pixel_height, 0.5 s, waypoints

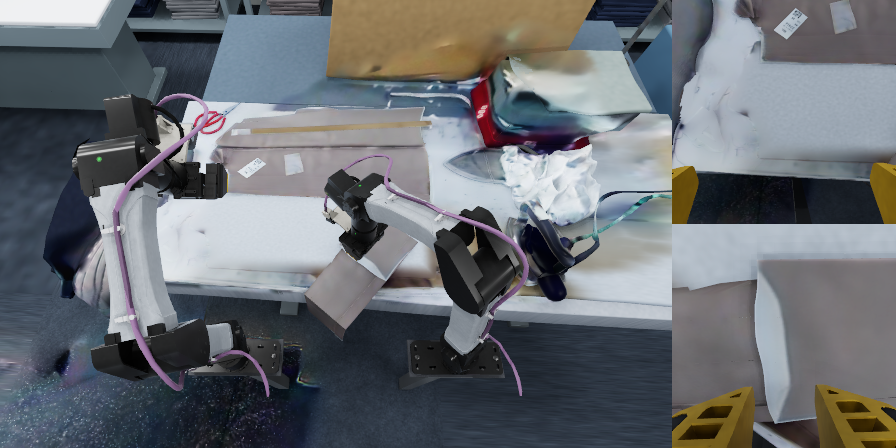R 51 815 368, 1 100 1, 67 -1 74, 30. L -284 570 393, 0 88 48, 100 1 -2, 93. Camera 880, -1 88 47, 100 2 0

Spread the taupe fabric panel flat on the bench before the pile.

R361247066498497499499
